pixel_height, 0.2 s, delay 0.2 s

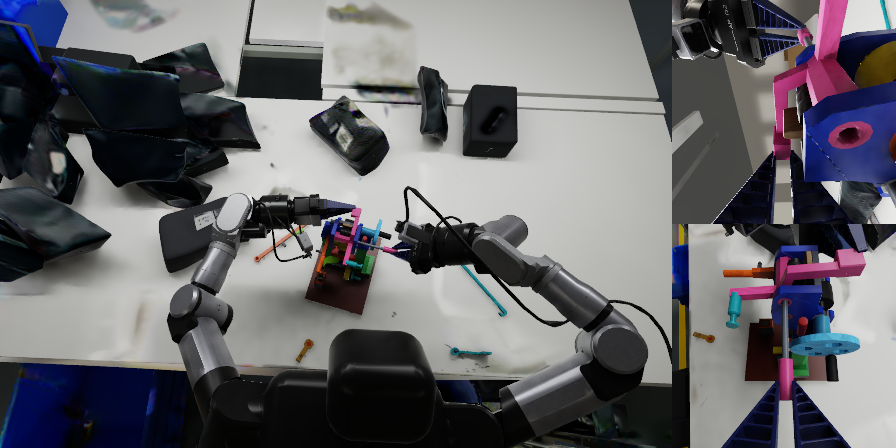R 164 991 332, -67 72 18, 27 1 96, 14. L 58 969 435, 100 -3 -1, 3 100 6, 15. Camera 1298, 2 93 38, 100 -2 0

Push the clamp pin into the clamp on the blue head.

R390250307500500500486 L352209330500500500485
